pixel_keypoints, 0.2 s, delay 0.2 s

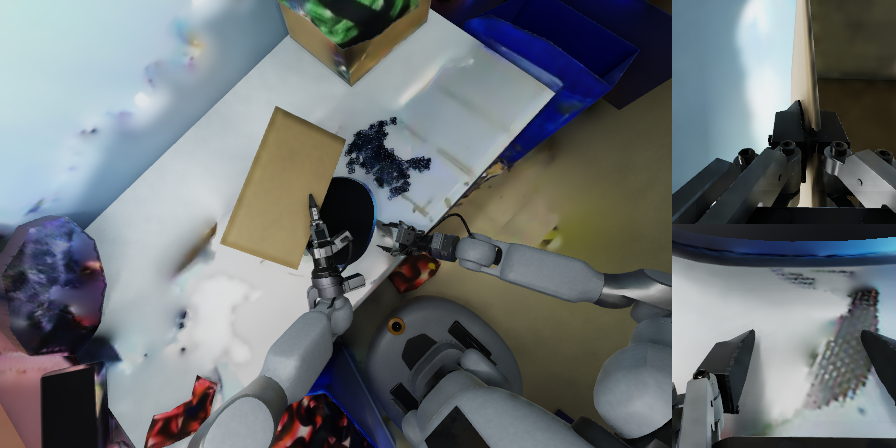R 152 39 919, -73 -13 67, 28 -95 13, 71. L -60 -63 666, -19 -98 -3, -22 2 97, 4. Camera 932, -11 -16 -98

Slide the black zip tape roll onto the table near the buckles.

R597532433557541439564504439 L485536509475465508476464519
